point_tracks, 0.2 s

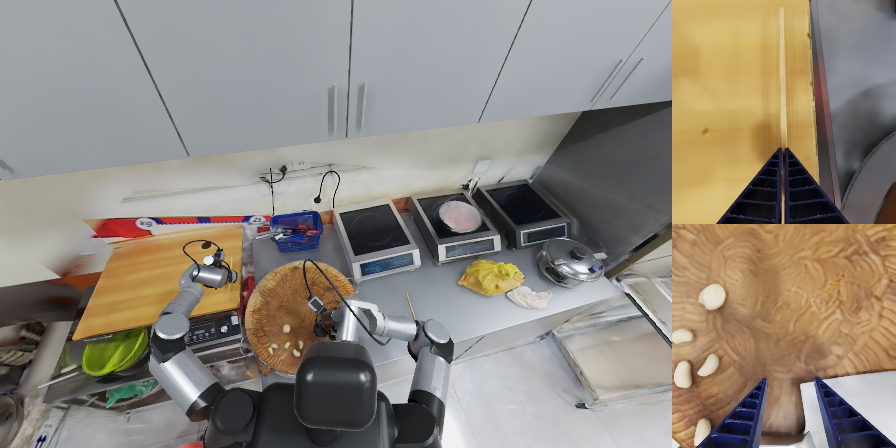R -58 389 1058, -40 31 86, 66 -55 51, 45. L -486 251 1225, -10 20 97, 98 -13 12, 5. Camera 1239, 1 -66 -75
0: (333.1, 323.1, 0.955)
1: (315.3, 329.1, 1.041)
2: (326.8, 317.0, 1.074)
10: (220.8, 279.1, 1.108)
11: (232.1, 278.7, 1.226)
12: (226.4, 279.6, 1.223)

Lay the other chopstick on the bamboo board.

0: (315.2, 327.2, 0.945)
1: (298.1, 333.2, 1.030)
2: (309.9, 319.9, 1.065)
10: (221.0, 281.6, 1.131)
11: (231.4, 281.0, 1.249)
12: (226.9, 281.7, 1.246)
